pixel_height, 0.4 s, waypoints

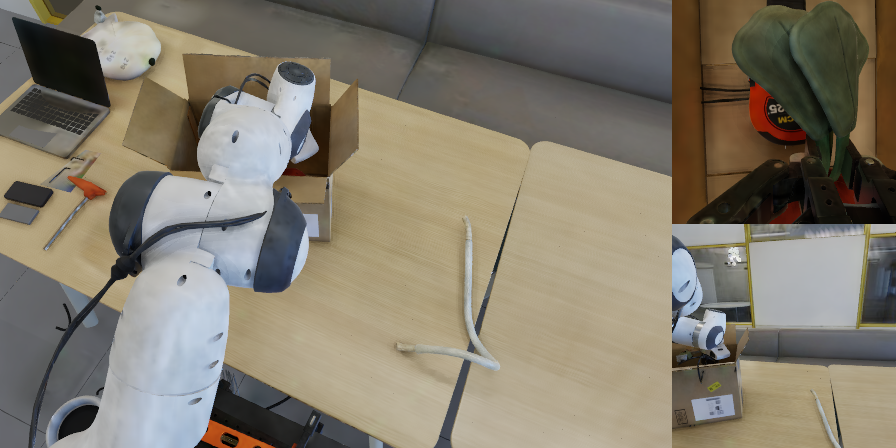R -157 926 728, -26 96 8, 10 -5 99, 16. Camera 1043, 0 85 53, 100 0 0

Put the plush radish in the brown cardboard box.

R272179092503500499484
